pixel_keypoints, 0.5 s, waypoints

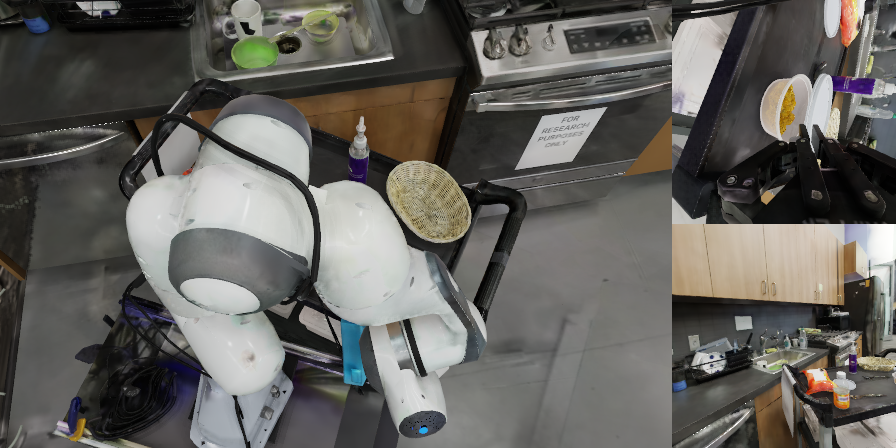R 99 138 1065, -8 -44 89, -5 -89 -45, 11. Camera 1078, 0 -51 -86

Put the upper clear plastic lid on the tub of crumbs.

R561659502549608499549596503
